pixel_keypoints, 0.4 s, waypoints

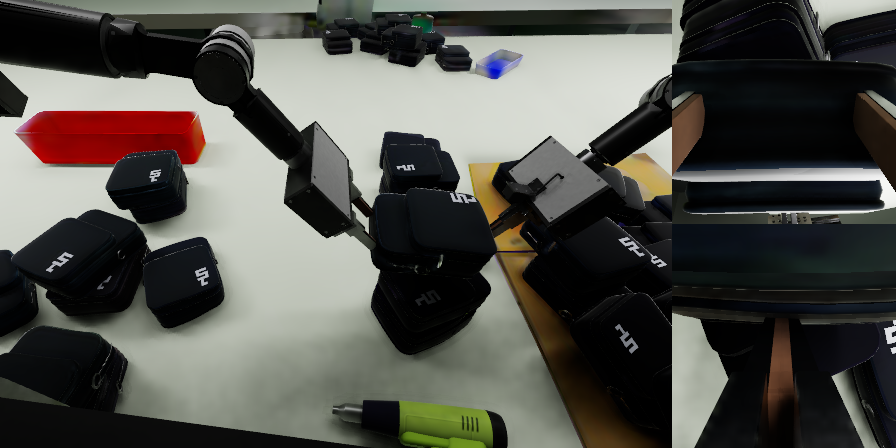R 252 18 534, -60 61 52, -2 -65 76, 0. L 51 3 511, 59 54 60, -1 -73 68, 61. Base. Head 6 47. Camera 612, 0 -68 -73

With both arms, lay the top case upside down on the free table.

R717444497651521496647508497 L485429501531474495534527501 B500500501 E499499
